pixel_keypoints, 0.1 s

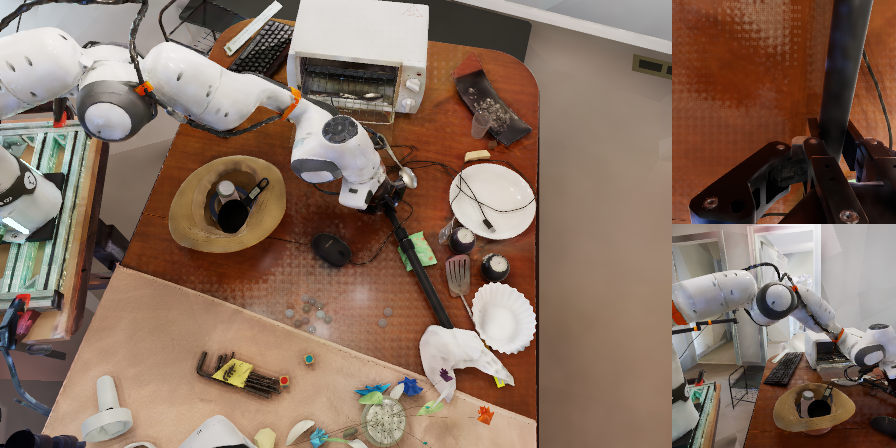R 135 -35 1181, 37 43 82, 87 -46 -15, 20. Camera 1078, 0 -43 -90

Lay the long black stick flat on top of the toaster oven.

R537427485544466489552460492
